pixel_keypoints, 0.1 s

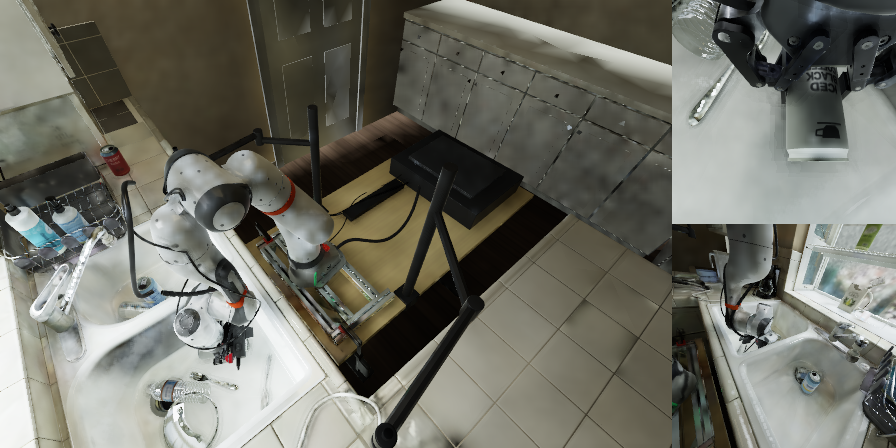R -382 427 1129, 0 52 85, -19 -84 51, 57. Camera 918, 0 -64 -77

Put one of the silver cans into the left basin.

R380674500390700501389671497
